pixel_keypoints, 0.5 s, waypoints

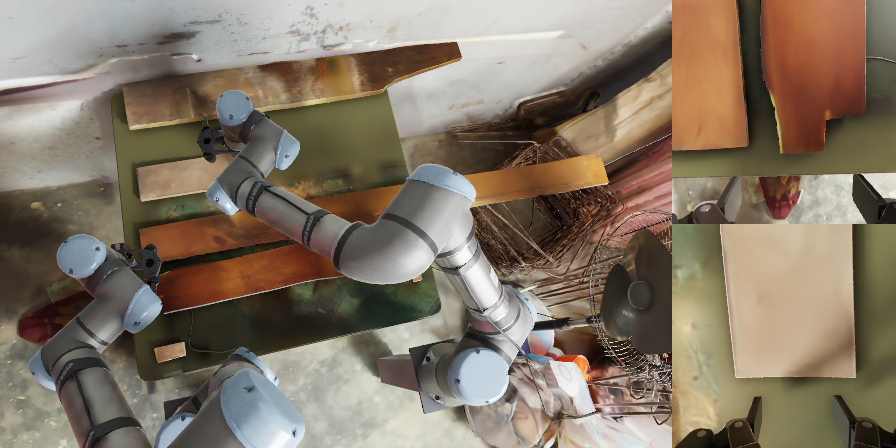R -246 -162 1292, -10 27 96, -17 -95 25, 60. L -475 136 1113, -11 27 96, 18 95 -24, 88. Camera 1239, 10 -27 -96

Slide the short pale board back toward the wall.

R404387508409433508406397506 L283573501302618501298555500
